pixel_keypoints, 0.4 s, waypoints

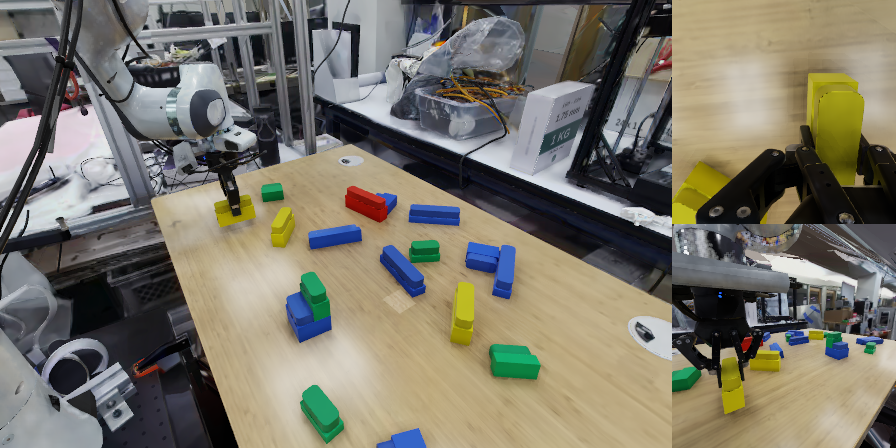R -263 -42 891, 5 82 56, -44 -49 75, 32. Camera 508, -5 -83 -56

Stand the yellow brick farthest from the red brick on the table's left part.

R393423524403488534401482508
